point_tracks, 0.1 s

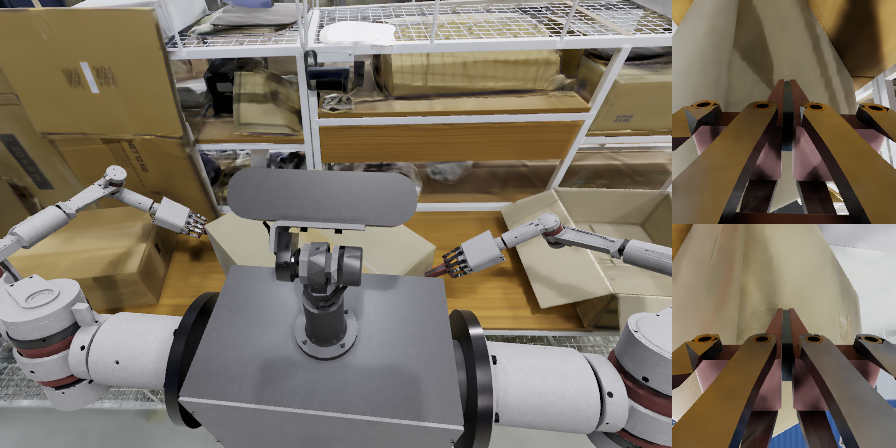R 266 141 968, -79 46 40, 4 70 -72, 0. L -374 35 1100, 79 41 46, -5 -70 71, 0. Base. Head 0 47. Camera 981, -3 -71 -70
0: (471.8, 256.4, 0.920)
1: (430.3, 271.7, 0.975)
2: (432.0, 277.4, 0.961)
10: (180.9, 219.3, 1.044)
11: (219.0, 232.7, 1.107)
12: (217.8, 237.2, 1.093)
base: (0.000, 0.000, 0.000)
head: (0.000, 0.817)

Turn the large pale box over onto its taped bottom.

0: (472.8, 254.5, 0.922)
1: (431.5, 269.3, 0.981)
2: (432.9, 274.9, 0.967)
10: (180.4, 220.8, 1.042)
11: (218.8, 234.3, 1.102)
12: (217.4, 238.9, 1.088)
